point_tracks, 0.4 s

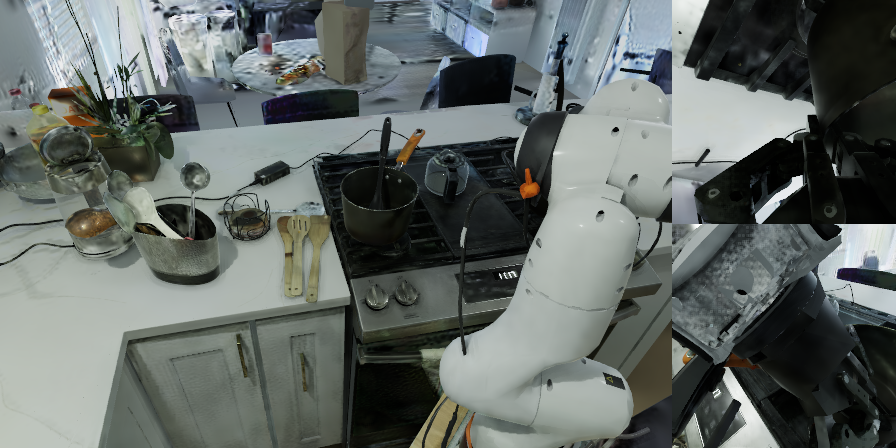R 669 -91 1108, 31 25 92, -71 -57 40, 5. Camera 758, 0 -78 -63
0: (608.4, 171.5, 0.998)
1: (600.5, 191.2, 1.103)
2: (591.1, 185.8, 1.113)

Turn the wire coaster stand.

0: (607.7, 174.9, 1.002)
1: (606.1, 198.7, 1.099)
2: (584.0, 186.2, 1.124)
